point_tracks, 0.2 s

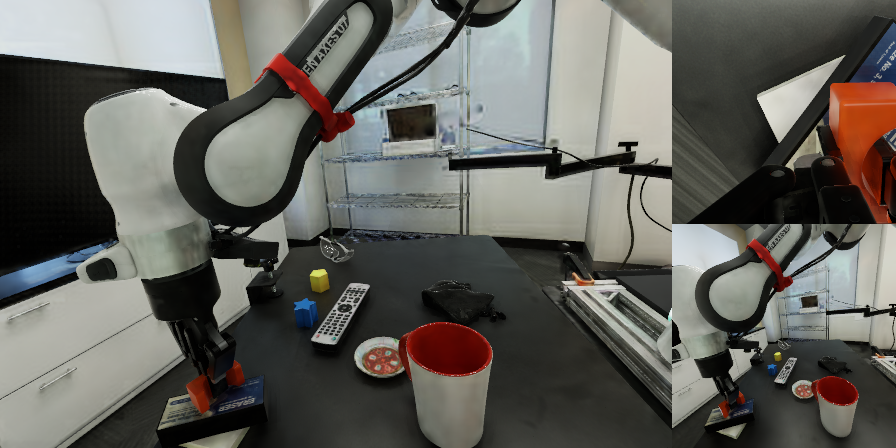R -157 203 416, 14 94 31, 75 10 -66, 17. Camera 357, -12 -95 -29
0: (188.3, 300.7, 0.379)
1: (207.5, 375.6, 0.428)
2: (221.8, 387.6, 0.404)

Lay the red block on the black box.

0: (185.9, 306.4, 0.378)
1: (206.2, 384.8, 0.419)
2: (213.8, 391.7, 0.406)
